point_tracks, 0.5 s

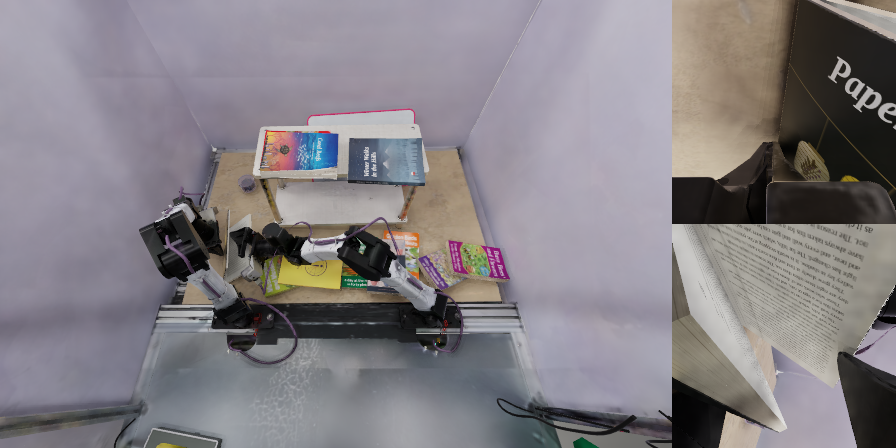R -333 60 946, -96 11 25, -27 -48 -83, 78. L -426 101 1014, 12 40 91, 95 -30 1, 0. Camera 952, -1 -49 -87
0: (270.7, 238.1, 0.916)
1: (246.9, 247.3, 0.987)
2: (230.9, 235.1, 0.905)
10: (202.4, 240.1, 0.905)
11: (223.2, 250.5, 1.014)
12: (218.0, 252.1, 1.014)

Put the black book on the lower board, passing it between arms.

0: (269.8, 234.6, 0.898)
1: (244.9, 243.2, 0.967)
2: (229.1, 230.5, 0.886)
10: (201.0, 239.4, 0.907)
11: (220.7, 249.6, 1.017)
12: (215.4, 251.2, 1.016)
